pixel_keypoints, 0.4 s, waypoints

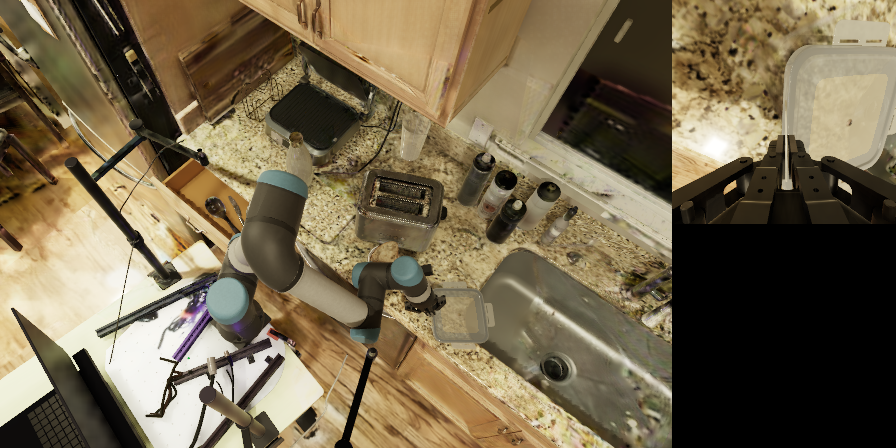R 290 270 1420, 38 53 76, 93 -22 -31, 3. Camera 1435, 0 -46 -89

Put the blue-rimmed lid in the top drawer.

R585597482592622482597622484
